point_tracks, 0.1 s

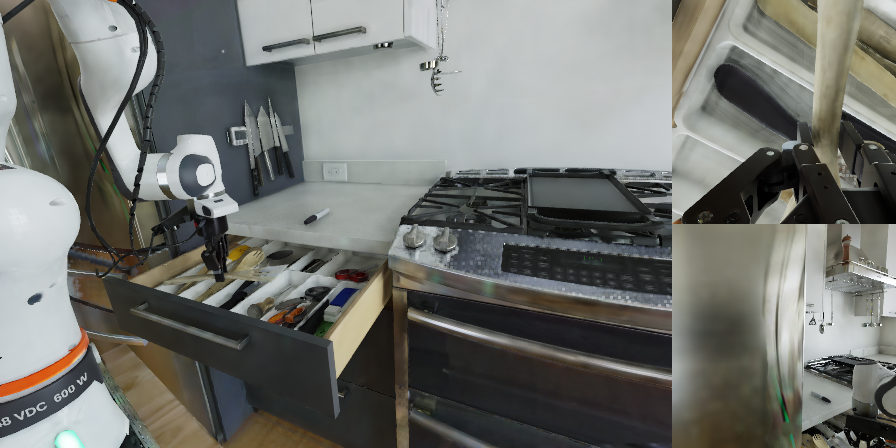R -294 129 844, 7 95 31, -3 -31 95, 27. Camera 312, -8 -94 -32
0: (212.8, 230.3, 0.806)
1: (218.5, 278.6, 0.822)
2: (223.9, 270.3, 0.866)

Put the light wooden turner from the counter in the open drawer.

0: (214.1, 238.0, 0.807)
1: (222.3, 283.4, 0.835)
2: (224.5, 279.6, 0.854)
